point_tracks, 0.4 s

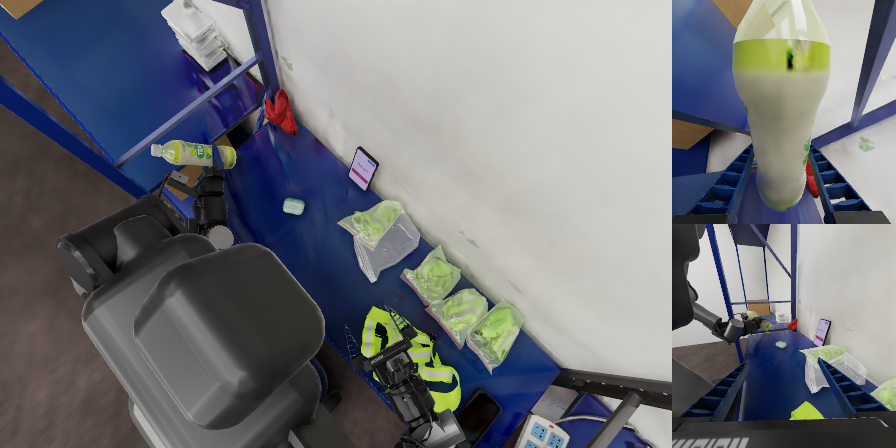R 73 219 910, -47 -84 28, 88 -46 13, 100. L -360 -202 1116, -16 -93 33, 57 -36 -74, 65. Camera 1104, 0 -28 -96
0: (394.0, 366.3, 0.877)
1: (345.0, 330.7, 0.902)
2: (389.6, 305.7, 0.918)
10: (212.6, 191.4, 1.076)
11: (215.3, 146.0, 1.085)
12: (205.3, 160.7, 1.148)

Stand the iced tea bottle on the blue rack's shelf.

0: (394.0, 366.2, 0.877)
1: (344.9, 330.6, 0.902)
2: (389.7, 305.5, 0.918)
10: (210.5, 184.7, 1.084)
11: (209.7, 143.5, 1.107)
12: (204.3, 151.4, 1.139)
